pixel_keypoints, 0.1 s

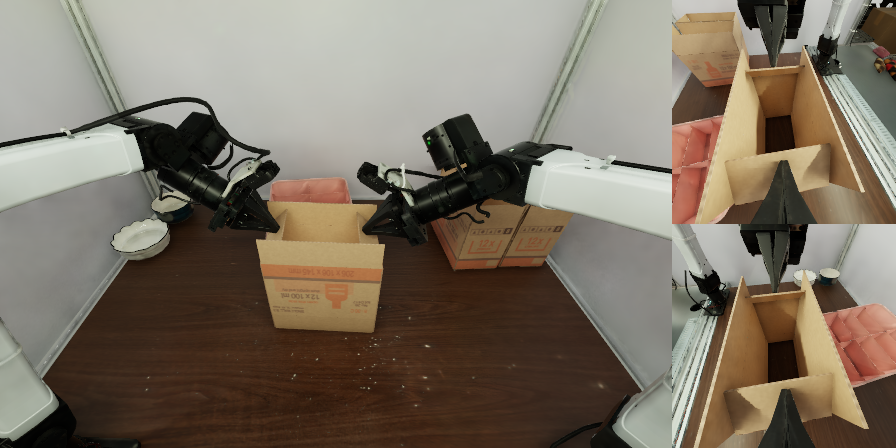R 59 8 530, -81 37 45, 14 -63 76, 0. L -112 5 536, 82 52 25, -15 61 -78, 0. Camera 582, 0 -77 -64

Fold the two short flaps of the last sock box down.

R592480526529527525530516524 L383460522441519527445509526
